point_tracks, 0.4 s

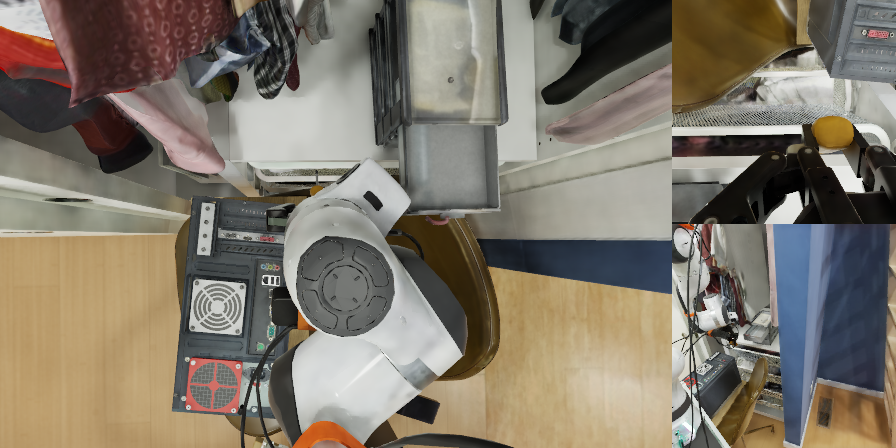R -23 -20 682, -8 -19 98, -100 1 -8, 27. Camera 731, 8 -2 -100
0: (324.0, 226.2, 0.565)
1: (336.1, 209.1, 0.684)
2: (301.7, 209.5, 0.681)

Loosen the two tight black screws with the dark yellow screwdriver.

0: (323.2, 190.9, 0.555)
1: (325.3, 180.0, 0.673)
2: (310.4, 180.1, 0.671)
